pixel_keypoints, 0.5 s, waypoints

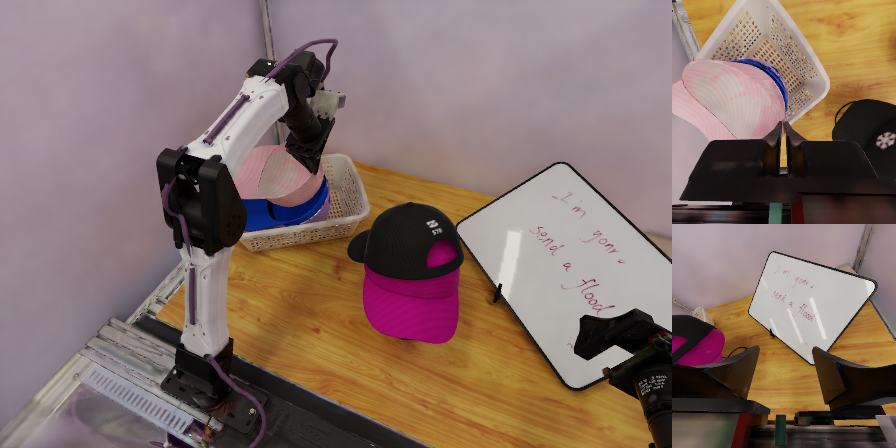R 408 164 524, 34 -53 78, 88 48 -6, 85. L -47 -128 809, 27 31 91, 87 33 -37, 3. Camera 732, -1 -68 -73

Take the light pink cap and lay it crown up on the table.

R807785500748642500815696500 L457353451484390462479387459
